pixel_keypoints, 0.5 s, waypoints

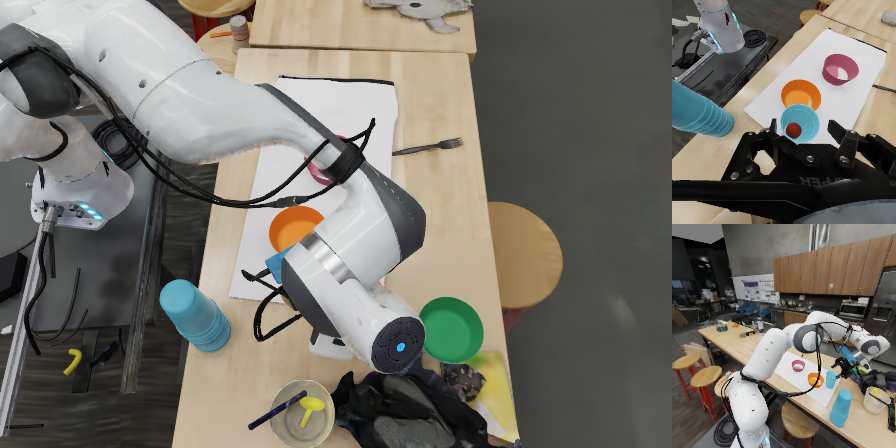R -39 69 823, -32 -18 93, 86 -46 20, 88. Camera 902, 0 -45 -89

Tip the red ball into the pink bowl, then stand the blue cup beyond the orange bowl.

R505610494453591493509552494
